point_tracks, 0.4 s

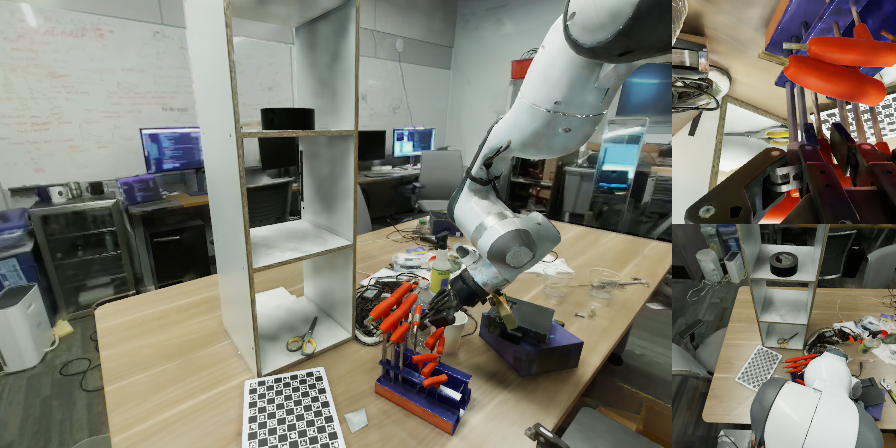R 206 235 778, -62 68 39, -26 29 -92, 13. Camera 628, 0 -96 -29
0: (461.7, 292.9, 0.731)
1: (422.8, 319.1, 0.793)
2: (422.6, 326.9, 0.763)

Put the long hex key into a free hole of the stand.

0: (460.4, 292.8, 0.734)
1: (421.1, 320.0, 0.789)
2: (420.9, 324.8, 0.771)
